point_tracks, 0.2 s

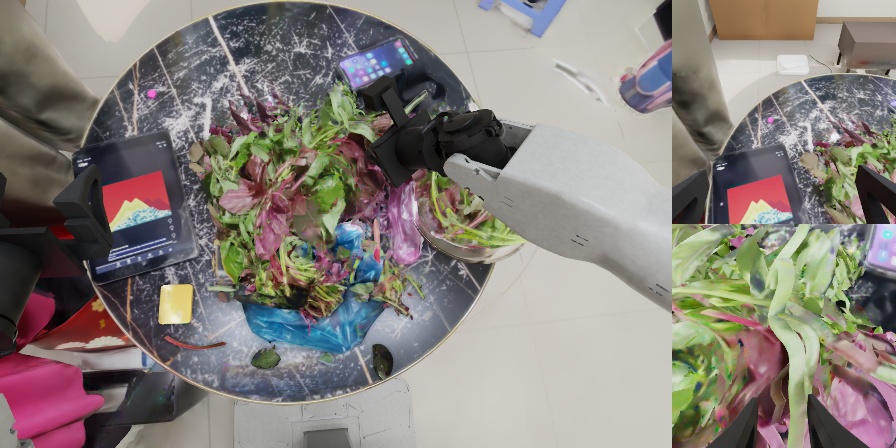R 68 -123 620, -44 -17 88, 73 -64 24, 31. L -281 -42 367, -7 -79 61, 100 -4 7, 89. Camera 651, 7 -27 -96
0: (425.4, 148.2, 0.514)
1: (366.8, 158.1, 0.614)
2: (388.6, 139.5, 0.626)
10: (-16.5, 292.2, 0.294)
11: (103.2, 178.5, 0.371)
12: (-15.3, 181.7, 0.363)

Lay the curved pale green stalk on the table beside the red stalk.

0: (423.4, 144.2, 0.519)
1: (366.2, 154.1, 0.619)
2: (387.9, 135.7, 0.631)
10: (-16.3, 292.2, 0.294)
11: (103.7, 178.6, 0.371)
12: (-15.5, 181.7, 0.363)
